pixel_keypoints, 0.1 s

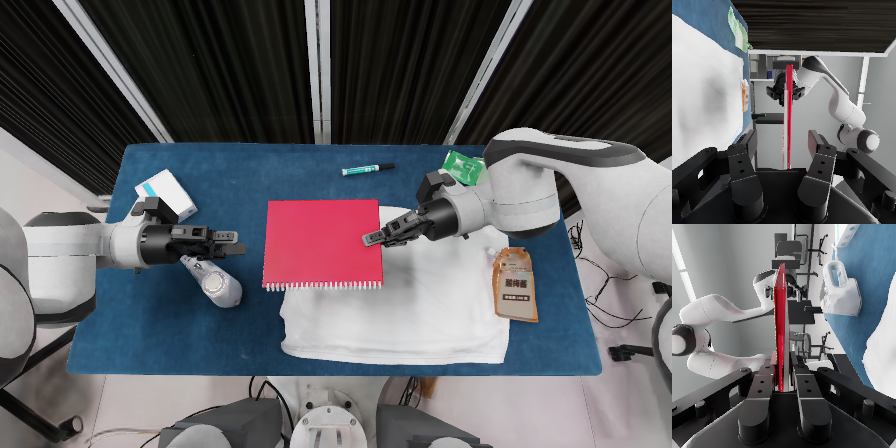R 68 30 665, -95 30 -13, -2 37 93, 11. L -190 37 667, 100 -1 1, 1 -38 -93, 55. Camera 858, 1 -38 -93

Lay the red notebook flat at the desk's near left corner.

R594497500537522508536527492 L334530495394519499404538492
